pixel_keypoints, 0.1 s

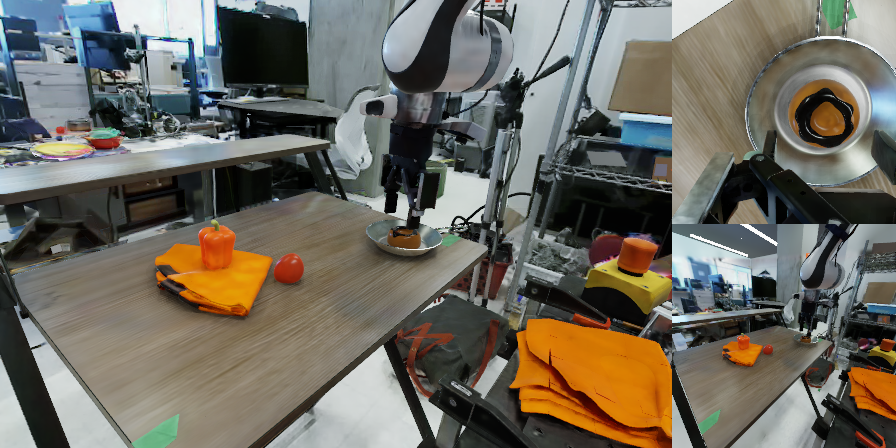R 115 -10 704, -7 92 38, 37 37 -85, 75. Camera 300, 6 -93 -37

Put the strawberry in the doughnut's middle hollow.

R560373441541468445564495442
